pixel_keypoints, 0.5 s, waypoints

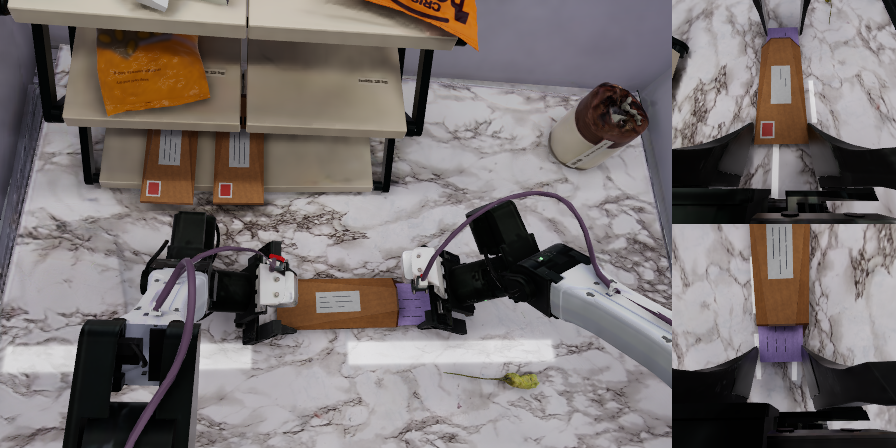R 133 123 877, -76 28 58, -6 -93 37, 67. L -70 122 851, 86 14 48, 4 94 -35, 80. Camera 858, 15 -35 -92

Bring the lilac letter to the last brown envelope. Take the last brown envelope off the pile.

R648589500581646503577577498 L381608501456659502455577497
